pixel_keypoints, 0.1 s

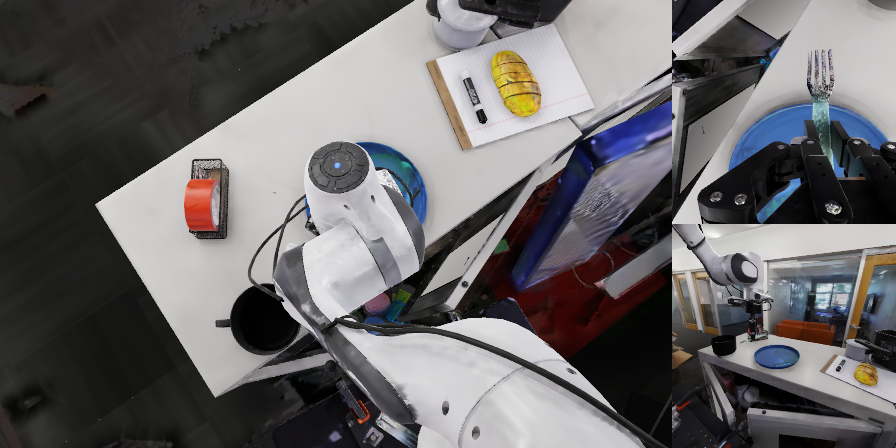R 18 39 883, 4 30 95, -93 -34 15, 17. Camera 994, 0 -22 -97

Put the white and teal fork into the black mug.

R462569424481576440470566438
